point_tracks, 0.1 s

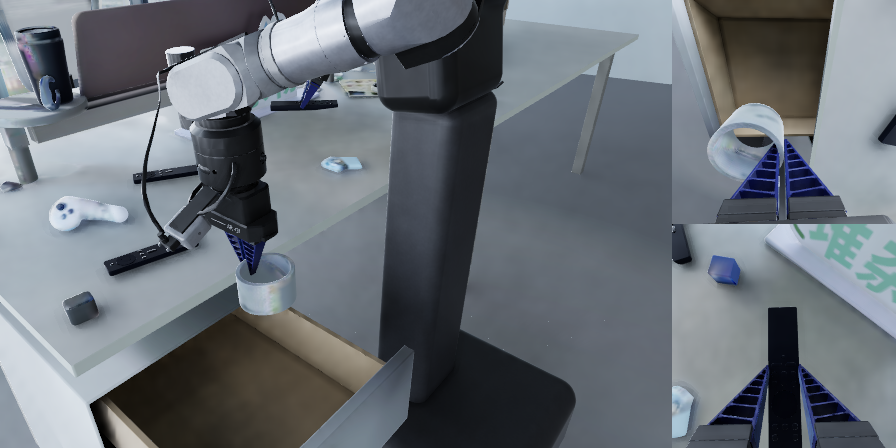R -85 -309 1315, -50 76 42, -6 -52 85, 38. L -129 65 768, 1 86 51, -77 -32 55, 8. Camera 754, 0 -86 -51
0: (325.7, 59.7, 1.265)
1: (302.6, 105.6, 1.291)
2: (302.4, 98.3, 1.340)
10: (241.0, 196.2, 0.706)
11: (242.6, 264.7, 0.775)
12: (255.5, 271.7, 0.760)

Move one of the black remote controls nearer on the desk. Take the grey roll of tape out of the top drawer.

0: (323.5, 61.4, 1.247)
1: (300.0, 105.4, 1.289)
2: (299.9, 102.8, 1.306)
10: (233.4, 177.8, 0.719)
11: (237.3, 247.6, 0.786)
12: (246.2, 252.3, 0.775)
